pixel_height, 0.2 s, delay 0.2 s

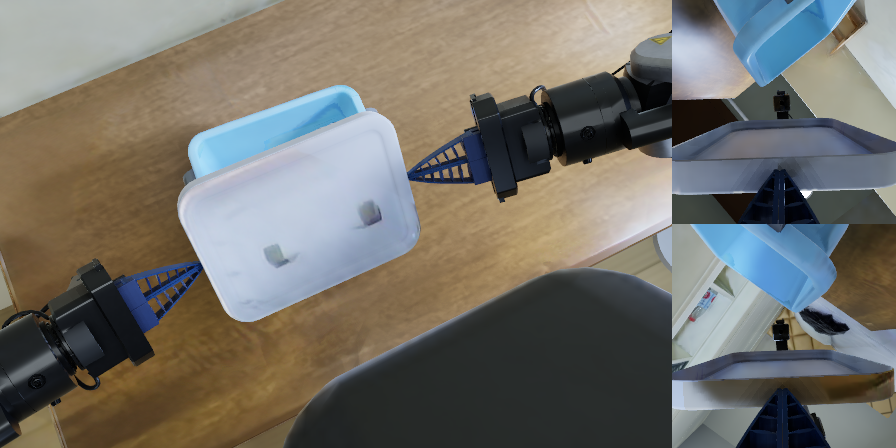R 95 643 243, -94 27 -21, 33 59 -73, 0. L -160 642 129, 78 26 57, -33 -61 72, 0. Camera 853, 0 96 27, 100 0 0

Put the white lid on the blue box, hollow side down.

R412168215490501494500 L194261215488499498500
